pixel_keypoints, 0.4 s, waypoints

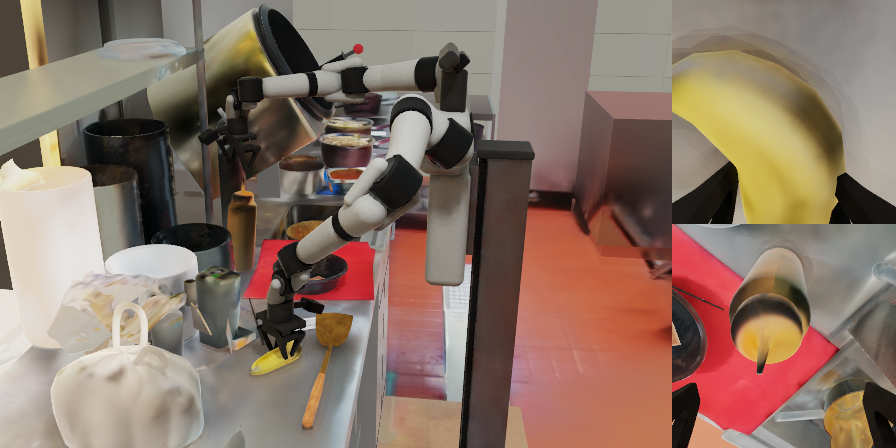R -266 -162 2049, -1 94 34, -57 -28 77, 90. L -120 286 1644, -1 94 34, 67 26 -70, 46. Camera 978, 0 -94 -34

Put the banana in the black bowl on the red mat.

R402348500414420498394404501 L447601497456682498440667496
